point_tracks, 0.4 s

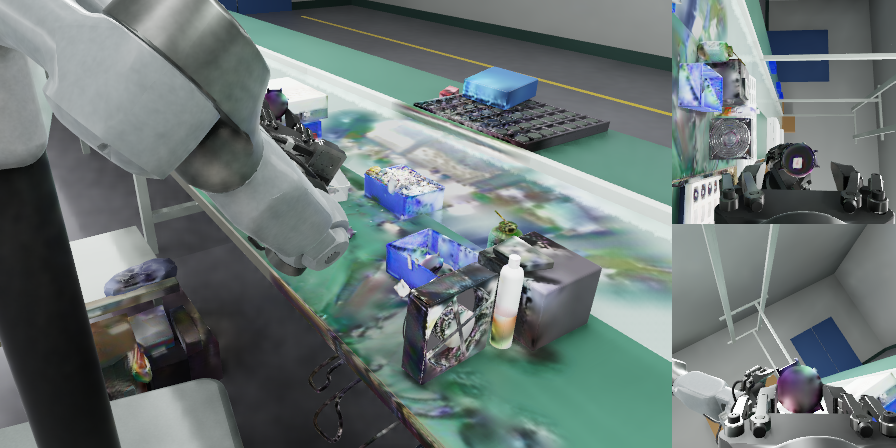R -97 -188 919, -22 -64 73, 81 30 51, 45. L -152 -227 993, 72 34 -61, 1 -88 -48, 67. Camera 530, 0 -88 -47
0: (287.4, 147.9, 0.831)
1: (257.4, 98.7, 0.903)
2: (292.4, 114.9, 0.936)
10: (207.6, 80.2, 1.066)
11: (246.3, 67.5, 0.972)
12: (249.7, 117.2, 1.014)

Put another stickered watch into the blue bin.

0: (289.7, 148.1, 0.828)
1: (264.8, 101.8, 0.905)
2: (293.2, 115.6, 0.931)
10: (207.3, 80.9, 1.065)
11: (245.8, 66.8, 0.971)
12: (249.6, 117.2, 1.012)
